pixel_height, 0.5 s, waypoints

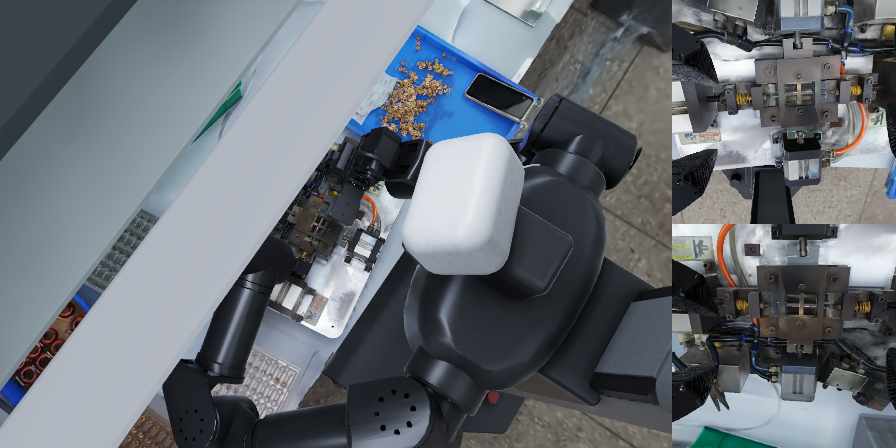R -14 1112 372, -35 92 15, -85 -38 36, 48. L -86 1121 189, 41 91 -1, 80 -36 -49, 64. Camera 1288, 0 97 23, 100 0 0

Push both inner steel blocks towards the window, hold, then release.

R337156200493504505544 L286271199507498503528
